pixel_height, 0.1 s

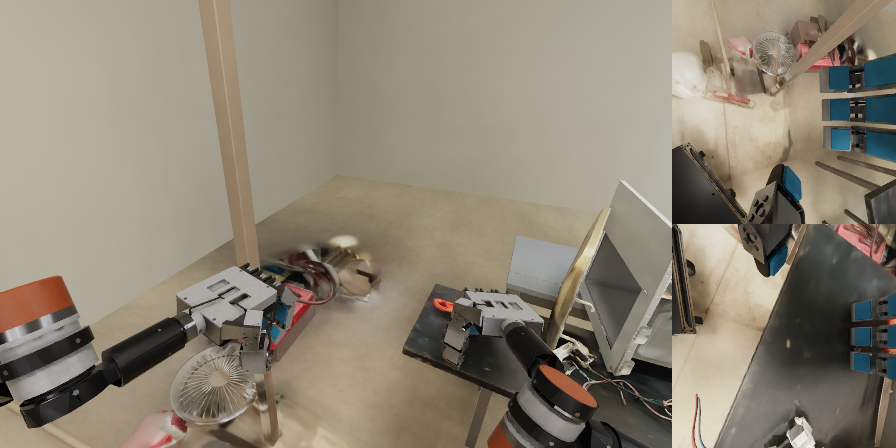R 270 530 496, -9 99 -15, -66 -17 -74, 100, tips -100 -46 146, -137 -165 143, -109 -182 141, -80 -199 138. L -124 448 418, -9 99 5, 4 -5 100, 40, tips -100 64 136, -101 119 137, -73 132 134, -43 140 126. Base. Camera 562, 0 43 90, 100 -1 0

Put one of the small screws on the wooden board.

R462348032500500500490t500498499i505506501m504507501r504507501 L265350114500500500501t500500500i501499500m500499500r500500500 B500500500
